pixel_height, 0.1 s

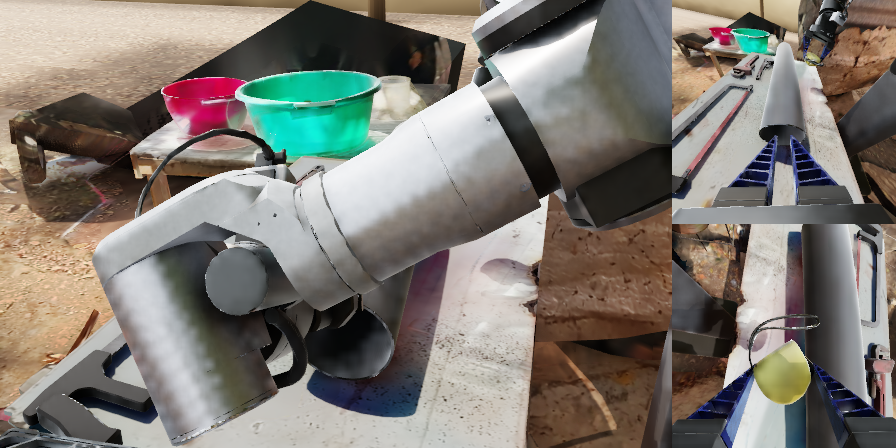R 205 341 955, -28 85 -44, -96 -21 19, 79. L -18 329 574, 26 39 89, 96 -17 -20, 21. Camera 472, 0 41 91, 100 0 0

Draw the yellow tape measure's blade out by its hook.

R482179110492509494460 L319292143500500500501
